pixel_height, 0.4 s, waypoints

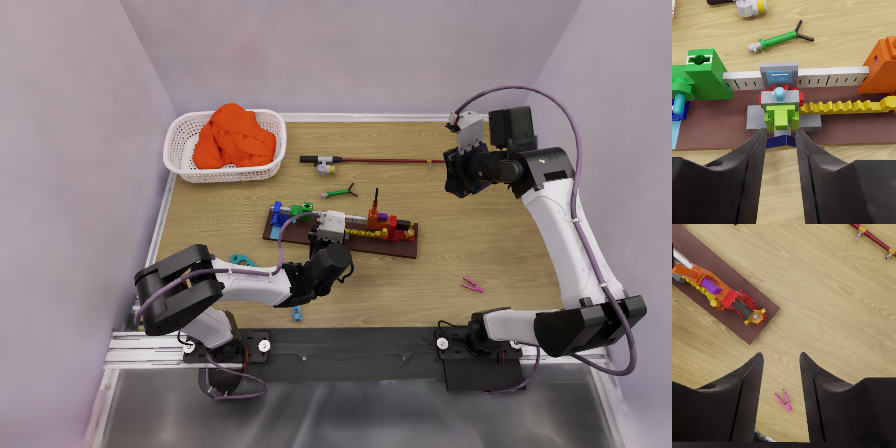R 265 666 484, -33 75 58, 85 -4 53, 31. L -10 837 437, 15 29 95, 99 3 -16, 26. Camera 938, 0 87 49, 100 -1 0

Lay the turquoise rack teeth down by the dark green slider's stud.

R432172280502498499501 L324230137496497505501
